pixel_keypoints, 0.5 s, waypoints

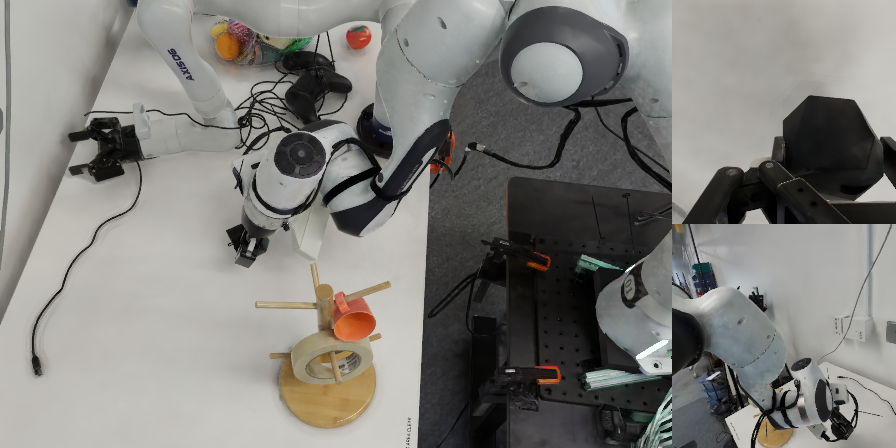R -163 30 1158, -34 36 87, -22 87 -45, 68. Camera 1066, 0 -53 -85

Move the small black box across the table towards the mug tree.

R427523479403560459406594471
